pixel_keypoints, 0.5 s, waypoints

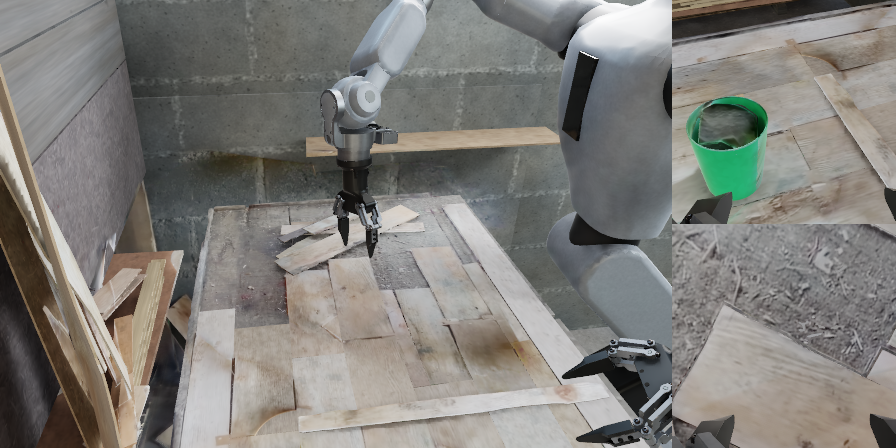R 44 49 1081, 5 94 34, 58 25 -78, 82. L 275 211 618, -80 42 43, 18 -51 84, 90. Camera 639, 1 -87 -49

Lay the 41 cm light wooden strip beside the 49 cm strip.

R500437589484497593516523607 L845725500
